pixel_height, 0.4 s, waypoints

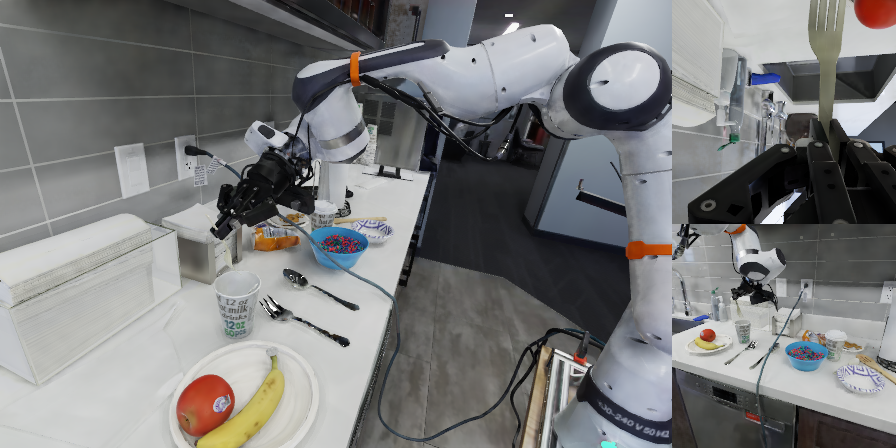R -168 252 496, -46 53 -72, 84 0 -54, 9. Camera 491, 4 40 91, 99 -11 0

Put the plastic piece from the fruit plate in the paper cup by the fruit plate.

R227265166500500500491
